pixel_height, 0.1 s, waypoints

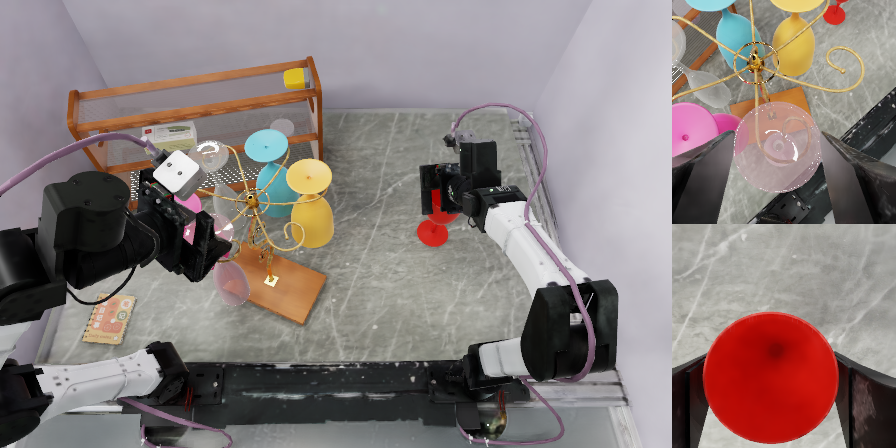R 249 807 551, -10 71 70, 99 0 14, 89. L -173 557 323, 58 47 67, 76 -2 -65, 70. Camera 949, 1 86 51, 100 -2 0

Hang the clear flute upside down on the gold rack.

R445197142500500500501 L212236395500507500486
